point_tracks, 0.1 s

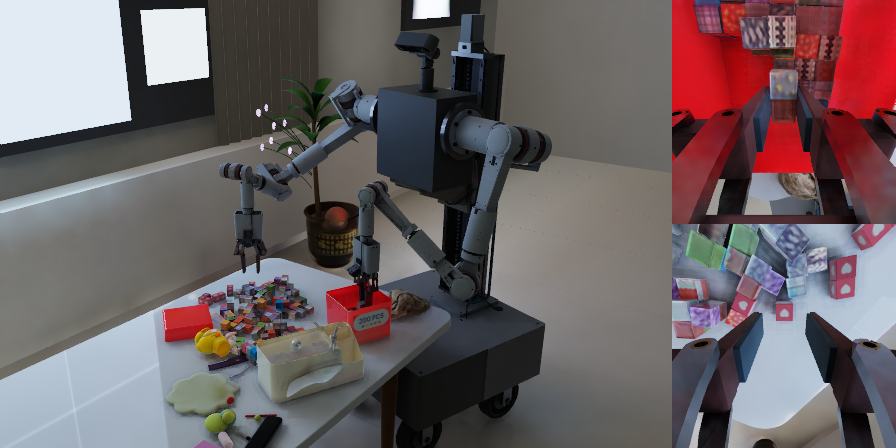R -271 142 2068, 0 94 35, -100 -2 4, 37. L 84 222 1826, 1 94 35, -49 -31 82, 20. Camera 915, 0 -94 -34
0: (249.4, 233.5, 2.026)
1: (260.0, 268.8, 2.066)
2: (242.3, 268.4, 2.069)
10: (366.2, 263.7, 1.784)
11: (362.1, 299.8, 1.843)
12: (369.4, 305.5, 1.810)

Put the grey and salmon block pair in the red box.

0: (249.4, 233.6, 2.026)
1: (260.1, 268.8, 2.067)
2: (242.2, 268.4, 2.069)
10: (366.2, 266.5, 1.787)
11: (362.5, 302.6, 1.844)
12: (369.1, 307.9, 1.815)
